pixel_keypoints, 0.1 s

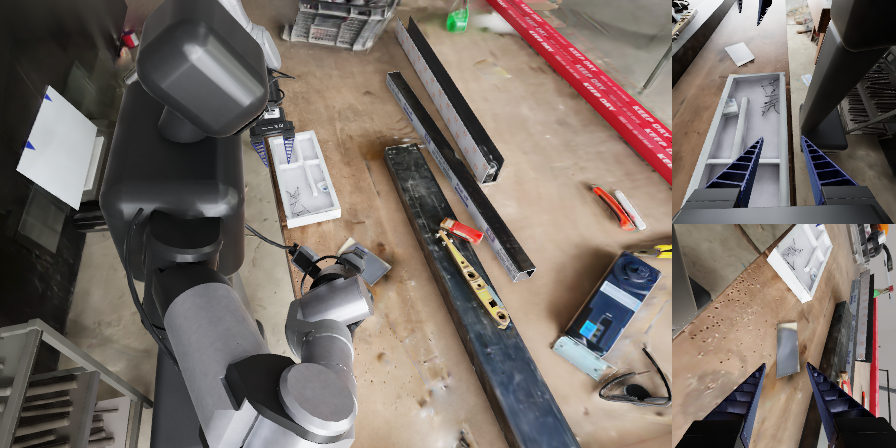R 24 96 927, 6 -15 99, 54 -83 -16, 60. L -162 -170 1158, 19 98 -1, -97 19 -15, 58. Camera 871, 0 -62 -79

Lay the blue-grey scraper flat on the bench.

R509588500500588501522540499 L433338492425406492457398493
